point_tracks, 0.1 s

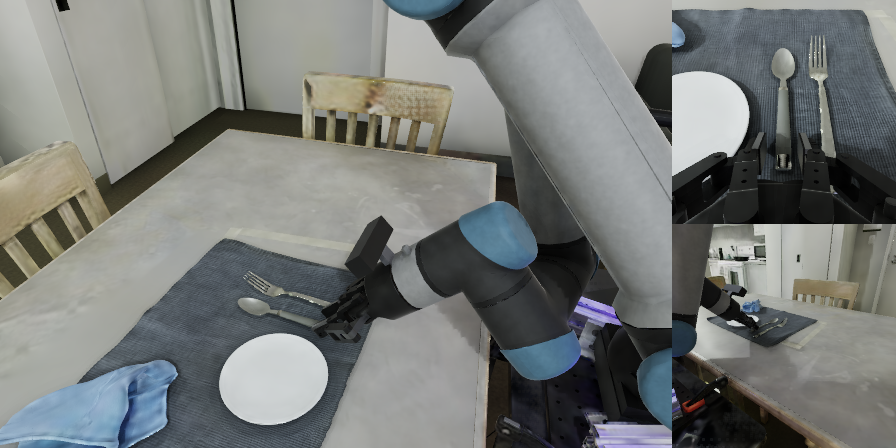R -9 138 650, -66 44 61, 36 -52 77, 30. Camera 507, 0 -83 -56
0: (390.3, 289.6, 0.577)
1: (322.9, 331.3, 0.631)
2: (335.6, 307.8, 0.669)

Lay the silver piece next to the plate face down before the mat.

0: (390.1, 292.2, 0.580)
1: (323.5, 332.8, 0.635)
2: (335.2, 310.8, 0.671)
